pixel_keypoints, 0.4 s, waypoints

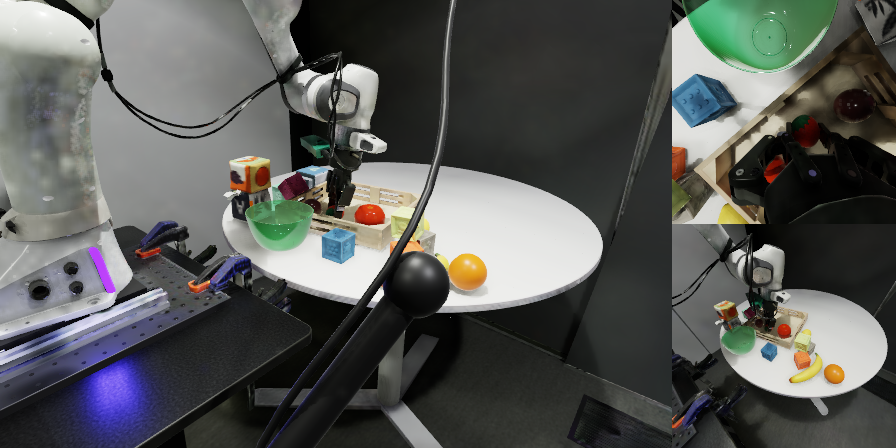R -4 -30 1081, -19 93 33, -31 -37 87, 40. Camera 437, 0 -92 -39

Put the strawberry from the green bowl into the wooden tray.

R509419509501489525499485492
